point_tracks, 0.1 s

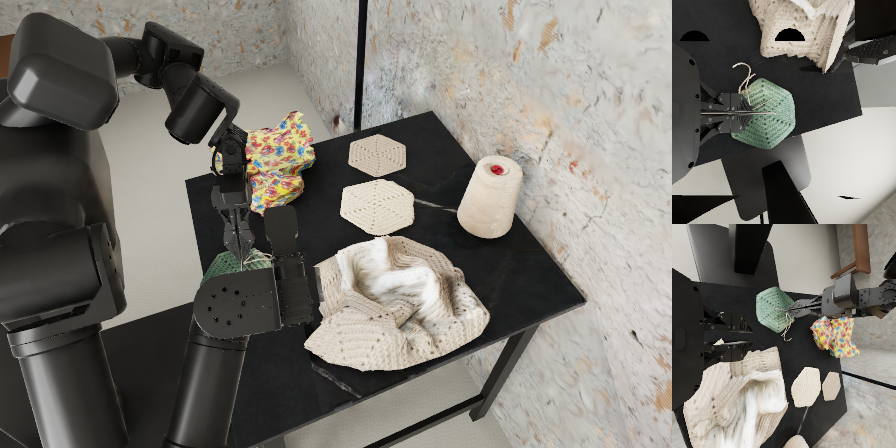R -77 123 939, -10 15 98, 98 -14 13, 19. L -208 62 1114, 3 88 47, -99 8 -8, 4. Camera 924, 0 -65 -76
0: (296.1, 288.8, 0.821)
1: (283.9, 292.4, 0.937)
2: (304.8, 289.1, 0.942)
10: (234.0, 202.8, 1.057)
11: (235.5, 252.6, 1.113)
12: (246.6, 251.7, 1.115)

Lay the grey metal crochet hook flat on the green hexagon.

0: (296.3, 289.2, 0.820)
1: (284.0, 293.1, 0.935)
2: (305.6, 289.7, 0.940)
10: (225.7, 209.3, 1.039)
11: (233.6, 259.8, 1.095)
12: (242.8, 257.5, 1.098)
